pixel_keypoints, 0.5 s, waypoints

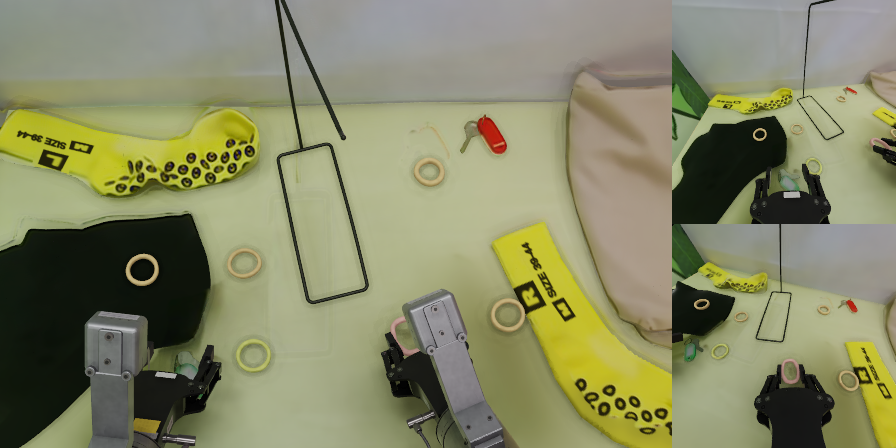R 81 124 823, -27 -40 87, 93 -33 13, 31. L -166 138 789, 9 -45 89, 99 10 -5, 57. Camera 851, -1 -39 -92

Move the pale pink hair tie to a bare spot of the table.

R610758506543673505590646506 L305817500376703500308691500
